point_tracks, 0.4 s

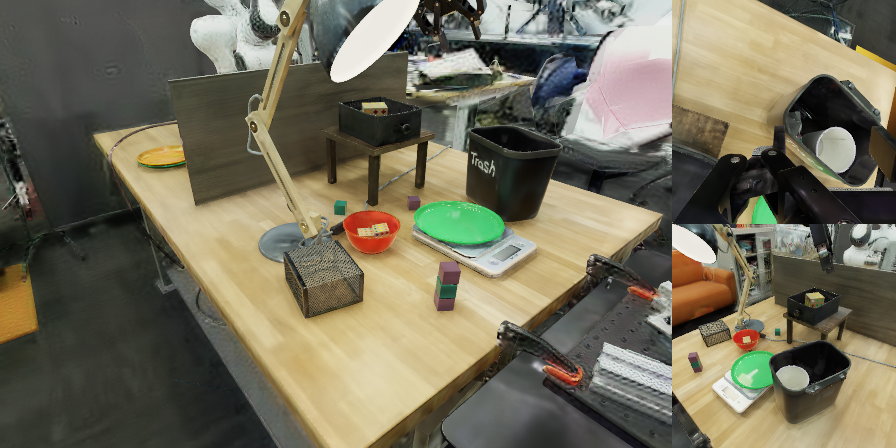R 260 -382 828, 51 66 55, 76 -4 -65, 64. Camera 434, -2 -87 -49
0: (440.1, -17.3, 0.762)
1: (442.4, 46.7, 0.856)
2: (481.4, 32.9, 0.801)

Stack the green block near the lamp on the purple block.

0: (476.4, -4.6, 0.684)
1: (468.4, 57.5, 0.794)
2: (514.4, 43.4, 0.751)
